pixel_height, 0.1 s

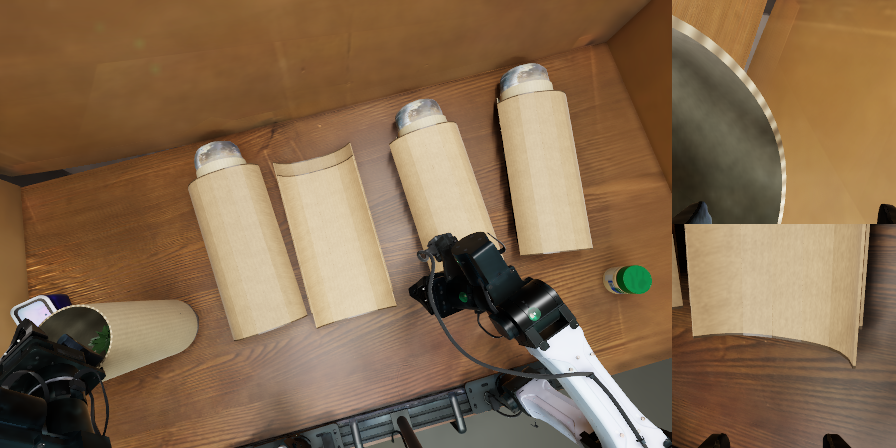R 159 799 3, -52 86 3, 84 50 23, 30. L -393 581 -61, -58 61 54, -44 -79 41, 50. Camera 1034, 0 99 16, 100 0 0

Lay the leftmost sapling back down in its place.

R421290235500500500501 L045336452499500500501
